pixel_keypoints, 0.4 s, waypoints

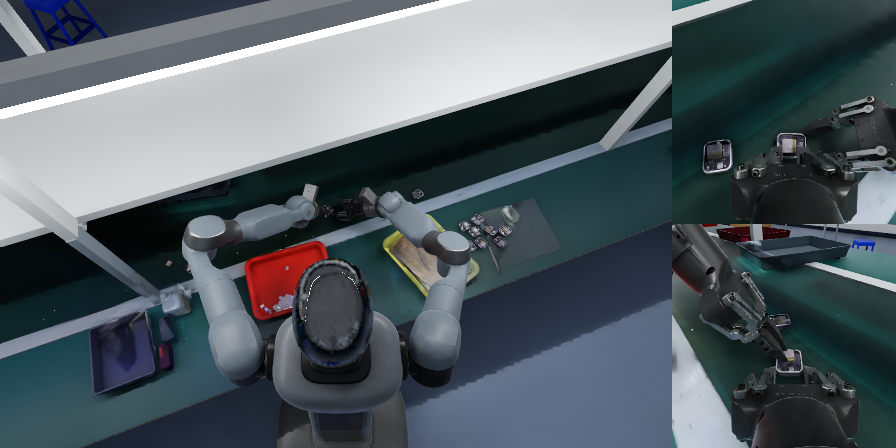R -20 -52 1586, -76 6 65, 34 -82 46, 38. L -44 -57 1572, 27 -3 96, 93 25 -25, 20. Camera 1362, -2 -50 -87

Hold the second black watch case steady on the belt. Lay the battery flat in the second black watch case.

R518477500493488502497475498 L480480501492482503485479501
